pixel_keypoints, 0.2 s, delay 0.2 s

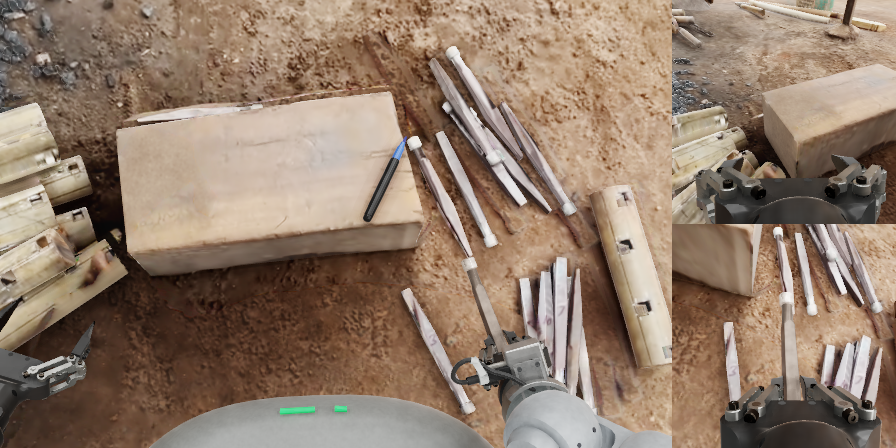R 222 154 1148, -1 -23 97, 95 -30 -7, 18. L -343 110 1019, 23 -60 77, 96 27 -8, 97. Camera 1258, 0 -28 -96

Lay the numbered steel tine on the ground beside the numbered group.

R670728546650681541664677542
